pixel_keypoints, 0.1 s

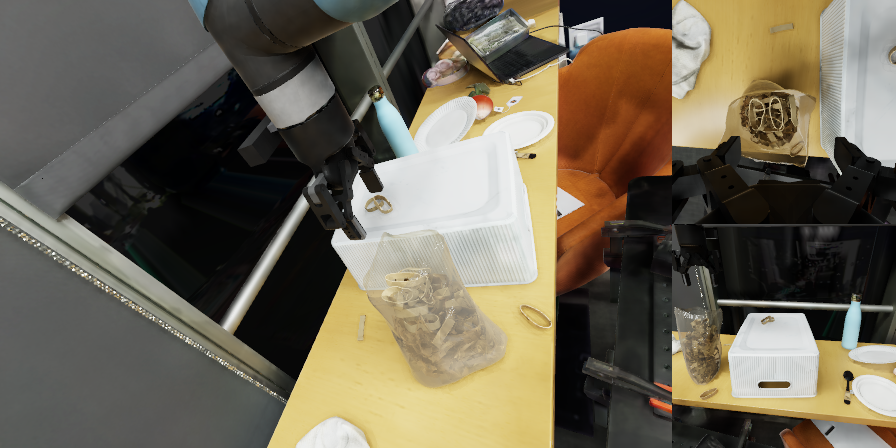R 41 -20 438, 48 67 56, 33 -73 60, 82. Camera 583, -48 -67 -57

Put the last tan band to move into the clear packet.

R485362494518519491539436499
